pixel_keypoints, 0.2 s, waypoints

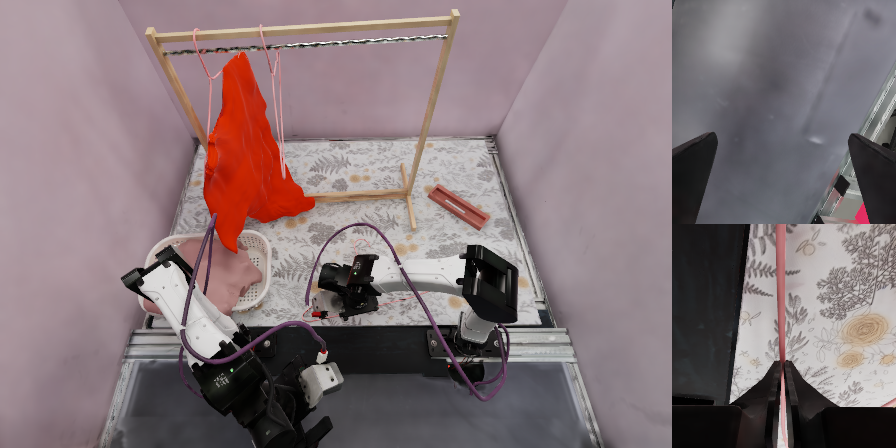R 83 226 916, -4 53 84, -24 -83 51, 3. L -59 388 670, 59 44 67, 42 54 -73, 93. Camera 961, -2 -51 -86

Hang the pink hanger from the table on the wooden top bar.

R539583469534613475531605470 L426785500481834500461752500
